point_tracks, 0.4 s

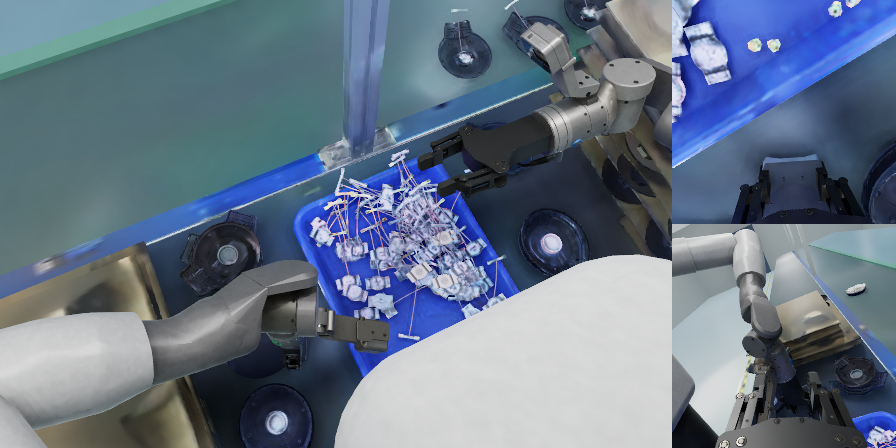R 118 -58 643, -91 38 -15, -38 -68 63, 40. L -62 187 870, 0 36 93, -5 93 -36, 42. Camera 895, 0 -36 -93
0: (527.3, 136.8, 0.661)
1: (451.5, 190.2, 0.624)
2: (425.5, 157.9, 0.662)
10: (290.7, 329.5, 0.758)
11: (295.2, 363.6, 0.858)
12: (298.3, 323.8, 0.881)

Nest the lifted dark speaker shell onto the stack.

0: (527.4, 136.9, 0.661)
1: (451.5, 190.3, 0.624)
2: (425.5, 157.9, 0.662)
10: (286.5, 320.4, 0.698)
11: (293.0, 351.0, 0.802)
12: (295.2, 323.7, 0.817)
